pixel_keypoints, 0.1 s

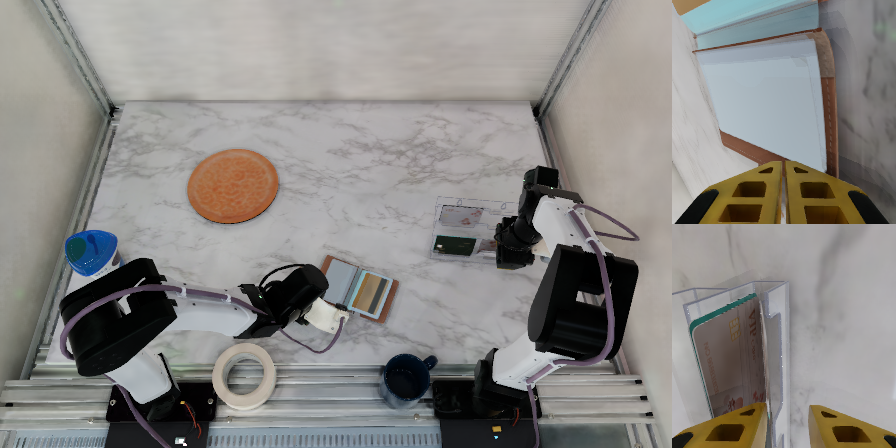R 351 66 996, -2 40 92, -11 91 -40, 20. L -39 134 996, 35 -12 93, -43 86 27, 0. Camera 944, 1 -51 -86

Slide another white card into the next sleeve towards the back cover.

R688510505665529505666559502 L458620510478607511484592510
